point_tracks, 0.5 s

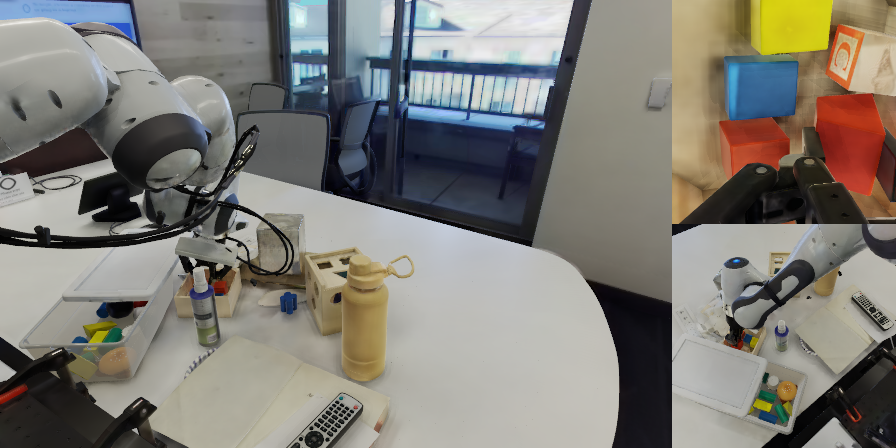R -348 154 1067, -28 84 47, -96 -23 -17, 31. Camera 648, -1 -90 -44
0: (209.2, 245.7, 1.010)
1: (212.8, 285.0, 1.071)
2: (192.9, 281.0, 1.062)

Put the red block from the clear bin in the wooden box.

0: (210.1, 247.5, 1.017)
1: (207.4, 284.8, 1.076)
2: (199.6, 283.2, 1.072)
